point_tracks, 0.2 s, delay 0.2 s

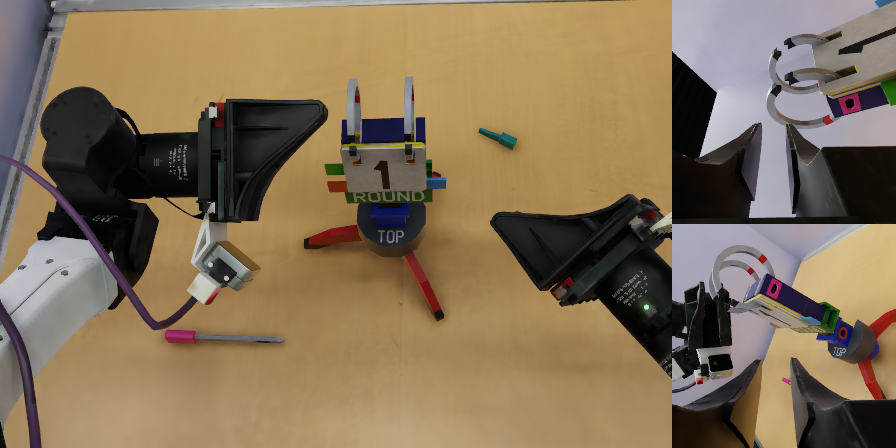R 155 -4 659, -56 -73 40, 55 3 84, 25. L -21 -87 659, 99 -1 -12, 12 1 99, 22. Camera 854, -10 -43 -90
0: (615.7, 328.8, 0.612)
1: (507.4, 218.3, 0.640)
2: (526.1, 220.3, 0.678)
10: (175.5, 125.1, 0.674)
11: (314.7, 125.5, 0.680)
12: (307.2, 118.4, 0.638)

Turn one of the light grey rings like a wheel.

0: (615.8, 328.8, 0.612)
1: (507.5, 218.3, 0.641)
2: (526.0, 220.3, 0.678)
10: (193.0, 123.0, 0.671)
11: (332.5, 122.6, 0.678)
12: (326.8, 115.8, 0.638)
